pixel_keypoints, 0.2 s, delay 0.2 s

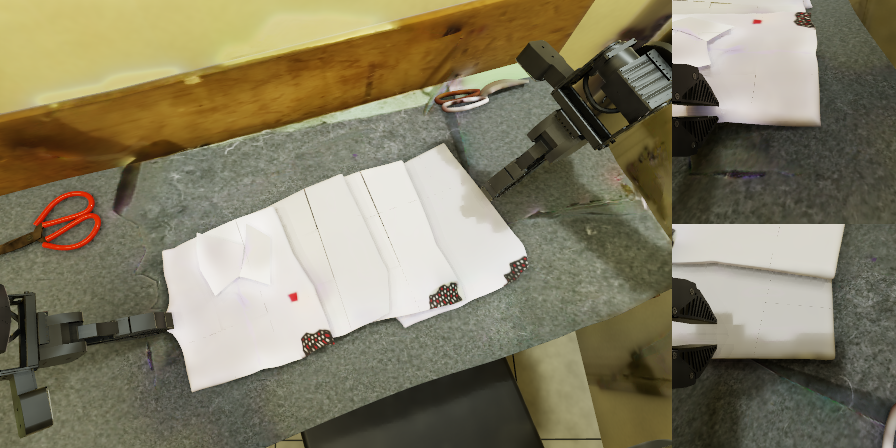R 274 -60 705, -36 48 80, 78 -32 54, 20. L -281 161 666, 68 1 73, -67 41 61, 9. Camera 718, 0 -30 -95

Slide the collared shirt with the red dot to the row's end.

R712380501652451499666441503 L245668500326650496331645504
